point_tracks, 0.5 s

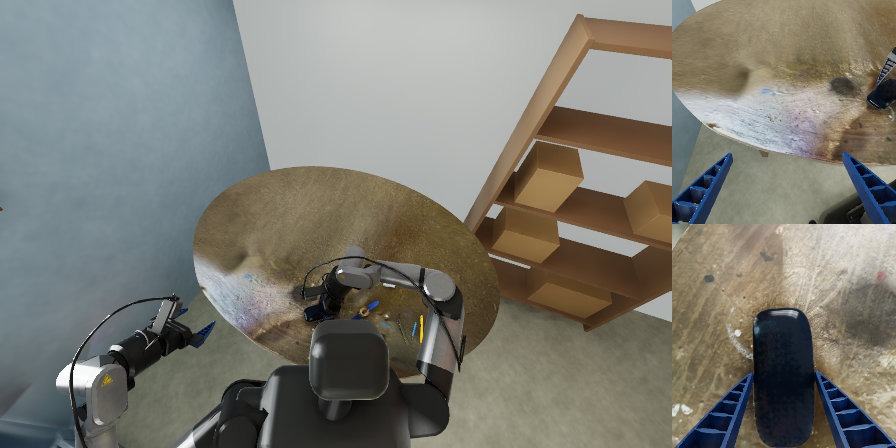R -48 318 1046, -36 69 64, -26 -73 64, 60. L -414 282 840, 32 -18 93, 92 29 -26, 101. Camera 1039, 0 -64 -77
0: (334.4, 292.2, 0.970)
1: (325.7, 319.3, 1.021)
2: (320.7, 299.6, 1.072)
10: (162.0, 340.9, 0.728)
11: (214.3, 325.7, 0.824)
12: (182.2, 310.6, 0.855)

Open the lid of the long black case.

0: (331.2, 281.2, 0.995)
1: (324.6, 314.0, 1.013)
2: (320.4, 299.2, 1.076)
